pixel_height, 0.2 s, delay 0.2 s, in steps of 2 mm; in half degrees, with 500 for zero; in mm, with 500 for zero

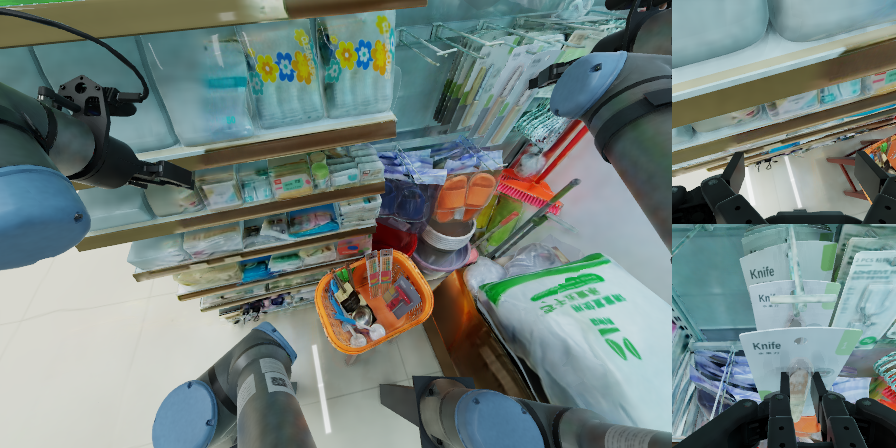R 459 250 552, -15 65 75, 98 -1 20, 19. L -332 331 319, 1 88 48, 100 1 -4, 88. Camera 1602, 0 83 56, 100 1 0

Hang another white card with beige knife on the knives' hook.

R536080676500500500481 L170185635500500500501
